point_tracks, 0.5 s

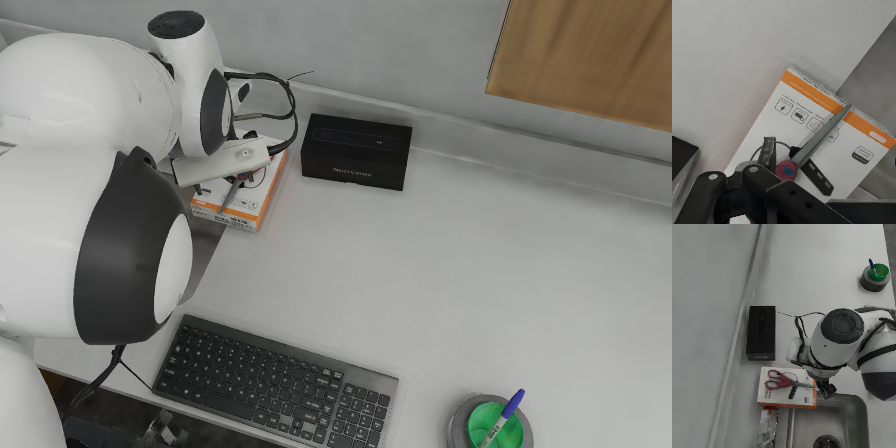R -191 -68 993, 1 51 86, -95 26 -14, 82. Camera 911, 0 -54 -84
0: (211.4, 139.7, 0.889)
1: (253.8, 176.9, 1.000)
2: (195.7, 191.7, 0.985)

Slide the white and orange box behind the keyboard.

0: (208.6, 108.7, 0.947)
1: (246.5, 144.7, 1.061)
2: (195.2, 166.5, 1.035)
